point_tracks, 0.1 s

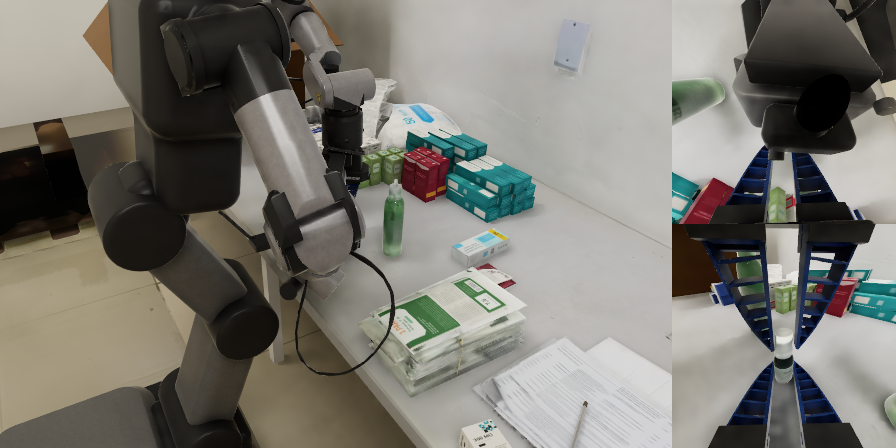R 12 9 1298, 22 -28 94, 97 12 -19, 24. L 13 -43 1267, -1 85 52, -99 -7 9, 21. Camera 708, 0 -85 -53
0: (329.2, 243.7, 1.186)
1: (331.7, 226.8, 1.302)
2: (350.1, 229.0, 1.294)
10: (342.1, 157.6, 1.204)
11: (332.7, 204.8, 1.269)
12: (350.4, 205.9, 1.265)

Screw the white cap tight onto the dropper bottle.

0: (329.1, 243.7, 1.186)
1: (336.6, 227.3, 1.300)
2: (344.8, 228.3, 1.296)
10: (342.2, 159.8, 1.207)
11: (337.3, 206.8, 1.271)
12: (345.8, 207.6, 1.268)
